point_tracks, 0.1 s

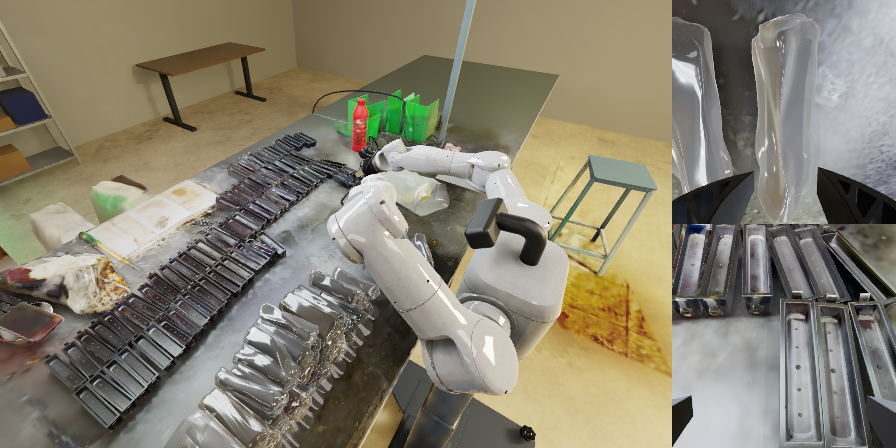R 77 -203 1370, -59 15 80, 66 -48 58, 89. L 105 54 1082, 0 49 87, -100 1 0, 44. Camera 819, 0 -76 -65
0: (373.3, 167.7, 1.274)
1: (345.9, 181.3, 1.338)
2: (362.0, 171.0, 1.401)
10: (370.5, 222.2, 0.978)
11: (357.8, 240.1, 1.082)
12: (376.8, 239.9, 1.082)

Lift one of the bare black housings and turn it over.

0: (373.3, 167.7, 1.274)
1: (346.1, 181.1, 1.339)
2: (361.7, 171.1, 1.400)
10: (370.5, 222.2, 0.978)
11: (357.7, 240.1, 1.082)
12: (376.9, 239.9, 1.082)
